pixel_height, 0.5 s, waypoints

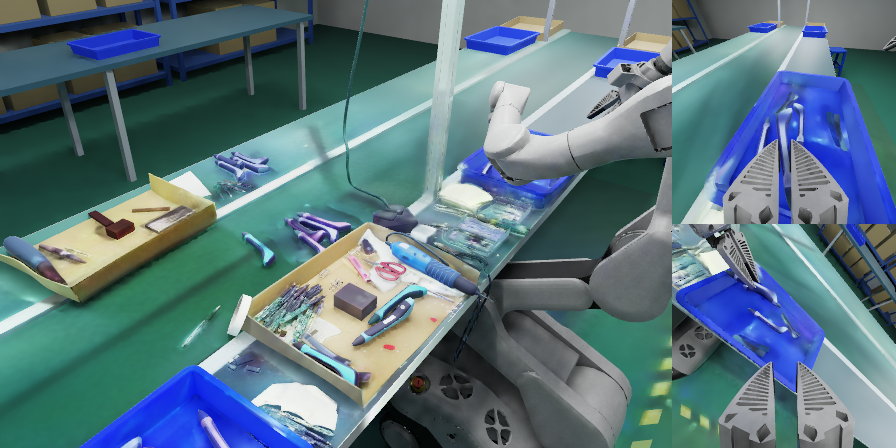R 790 597 1544, -36 82 45, 6 -46 88, 40. L 526 695 1504, 30 69 65, 91 -1 -41, 19. Camera 792, 0 53 85, 100 0 0

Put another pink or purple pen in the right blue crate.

R594121195500500500501 L512155082500508500481
